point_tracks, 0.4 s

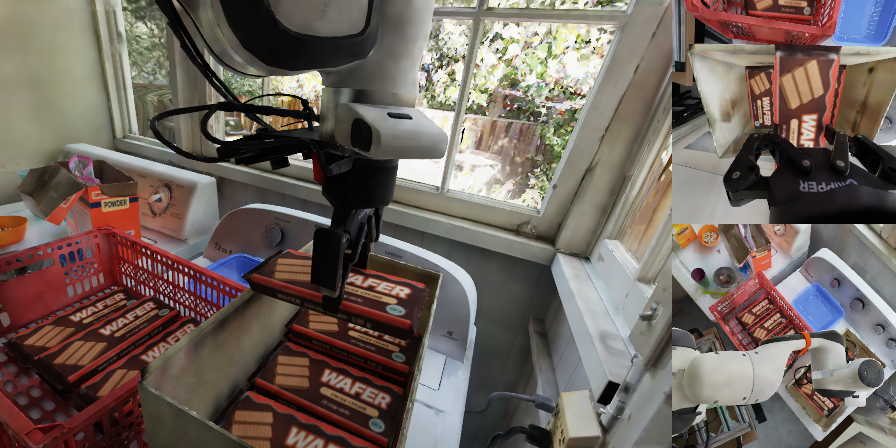R 11 78 386, -9 92 38, 41 -31 86, 76. Camera 482, 11 -92 -38
0: (357.5, 192.6, 0.340)
1: (328.0, 312.9, 0.345)
2: (359.5, 272.7, 0.427)

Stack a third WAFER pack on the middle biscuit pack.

0: (362.5, 194.9, 0.341)
1: (338.1, 304.4, 0.363)
2: (355.8, 281.1, 0.411)
